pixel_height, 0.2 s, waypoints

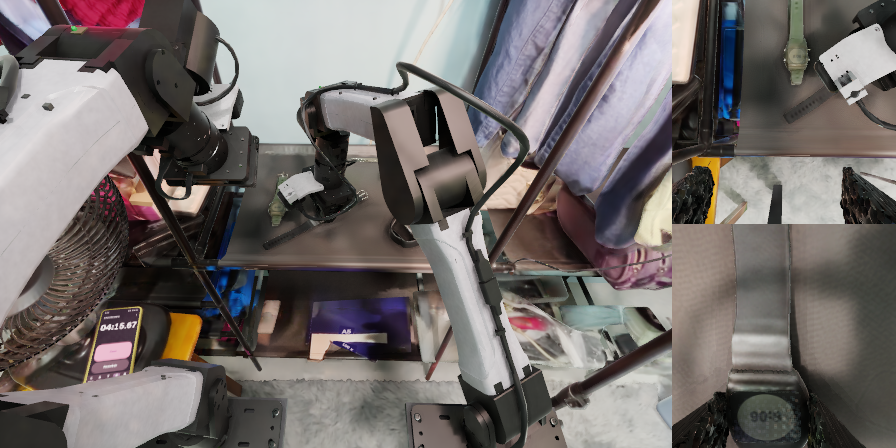R -25 557 489, -10 99 -6, -51 0 86, 37. L -154 343 370, 1 87 49, 100 0 -3, 64. Camera 573, -1 77 63, 100 1 0

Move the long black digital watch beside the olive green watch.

R325213015498499502496 L228176230500500500501
